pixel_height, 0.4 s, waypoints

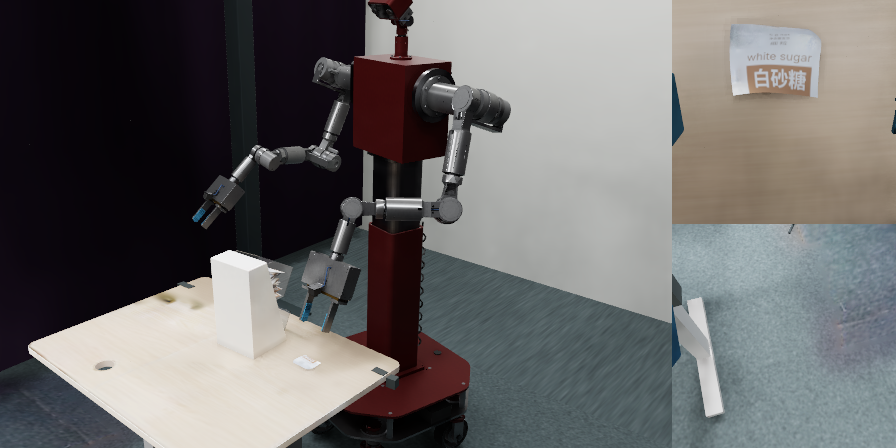R -451 785 2179, -62 68 -40, -52 2 85, 74. L -52 829 1554, -31 90 -29, -69 0 72, 73. Base. Camera 931, 0 34 94, 100 0 0

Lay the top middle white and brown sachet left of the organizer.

R201221146500500500500 L317318111499499500501 B500500500
